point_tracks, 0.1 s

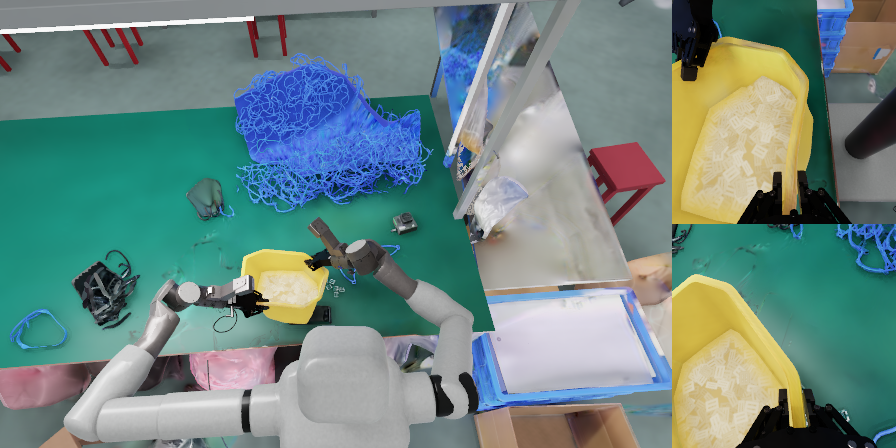R -88 121 1298, -64 11 76, 61 -52 59, 15. L -221 251 1217, 74 25 63, 12 87 -48, 15. Camera 1359, 0 -50 -87
0: (332.3, 258.7, 1.206)
1: (306.2, 263.4, 1.287)
2: (313.1, 257.3, 1.308)
10: (230.3, 299.7, 1.142)
11: (265.4, 309.9, 1.208)
12: (265.0, 299.1, 1.225)

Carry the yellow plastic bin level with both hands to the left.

0: (320.5, 259.3, 1.203)
1: (296.1, 263.2, 1.287)
2: (300.0, 259.6, 1.299)
10: (218.7, 303.8, 1.139)
11: (254.5, 310.5, 1.211)
12: (254.1, 304.4, 1.220)
